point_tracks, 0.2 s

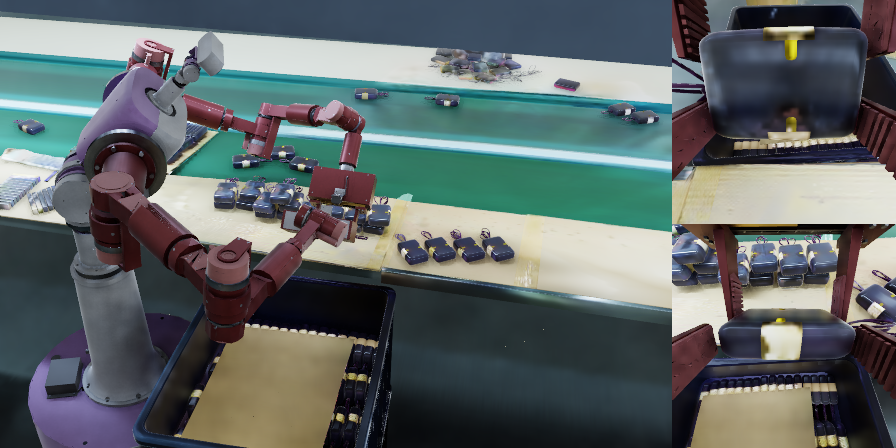R -18 20 1798, 17 12 98, 97 16 -19, 92. L -7 17 1846, -20 94 -26, -97 -15 20, 87. Camera 1173, 0 -83 -56
0: (319.4, 226.5, 1.681)
1: (306.8, 228.5, 1.809)
2: (350.8, 235.8, 1.788)
10: (342.9, 186.7, 1.877)
11: (313.1, 227.7, 1.857)
12: (353.9, 234.2, 1.835)

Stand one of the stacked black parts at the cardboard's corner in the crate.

0: (320.3, 226.8, 1.691)
1: (307.8, 228.8, 1.819)
2: (351.6, 236.0, 1.798)
10: (342.9, 186.7, 1.877)
11: (320.9, 229.0, 1.853)
12: (346.0, 233.0, 1.840)
